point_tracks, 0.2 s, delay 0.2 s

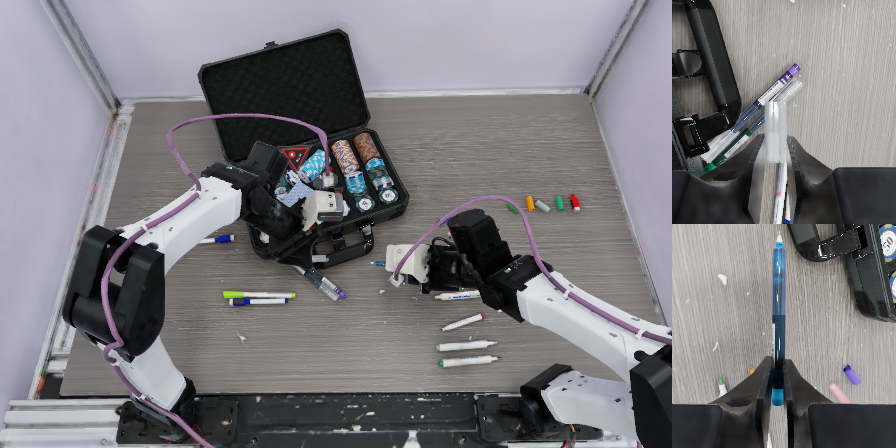R 154 77 950, -59 1 81, 7 -100 7, 9. L -49 62 952, 69 45 57, 9 73 -68, 13. Camera 951, -3 -50 -86
0: (474.3, 270.6, 0.853)
1: (420.4, 274.7, 0.949)
2: (421.4, 258.7, 0.951)
10: (258.2, 228.5, 0.883)
11: (309.7, 265.2, 0.940)
12: (308.7, 250.9, 0.963)

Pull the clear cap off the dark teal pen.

0: (503.9, 279.9, 0.850)
1: (450.6, 278.7, 0.952)
2: (452.7, 267.9, 0.954)
10: (280.8, 219.5, 0.885)
11: (331.9, 247.6, 0.953)
12: (329.8, 239.3, 0.966)
